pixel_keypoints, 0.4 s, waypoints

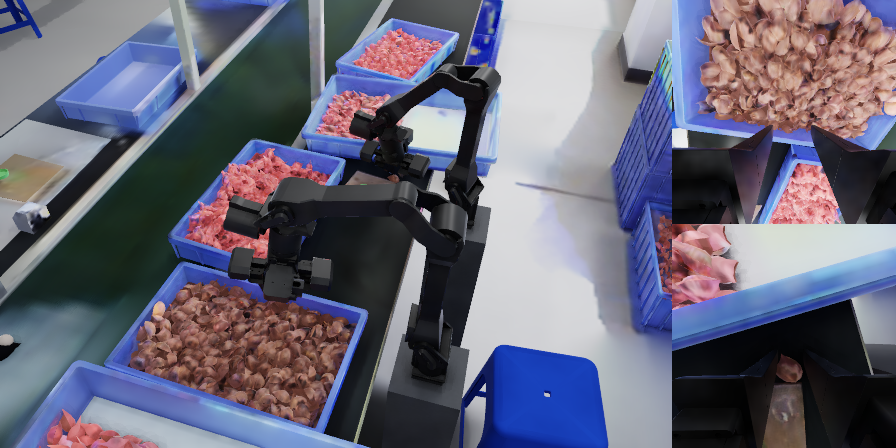R 171 -143 1550, 22 45 87, 86 33 -39, 29. L -109 130 1066, -14 69 71, -99 -14 -6, 43. Camera 968, -1 -73 -68

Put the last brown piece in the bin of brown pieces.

R562389497562423495575430496 L448540500429598500459604500
